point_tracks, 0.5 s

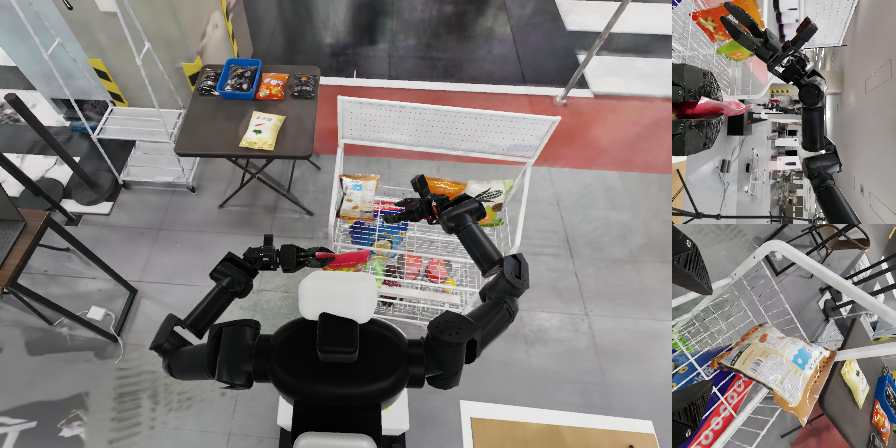R 194 -50 1451, -66 0 75, 64 -54 55, 84. L -15 106 1249, 100 -5 2, 6 87 -48, 9. Camera 1409, -1 -52 -86
0: (412.5, 210.1, 1.361)
1: (379.1, 218.1, 1.422)
2: (394.5, 203.9, 1.480)
10: (294.5, 258.3, 1.246)
11: (331.5, 260.5, 1.242)
12: (331.0, 252.5, 1.256)

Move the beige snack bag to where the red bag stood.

0: (403.6, 213.4, 1.427)
1: (370.0, 210.2, 1.478)
2: (388.9, 203.5, 1.546)
10: (294.6, 258.2, 1.246)
11: (331.6, 259.6, 1.242)
12: (331.2, 253.0, 1.254)
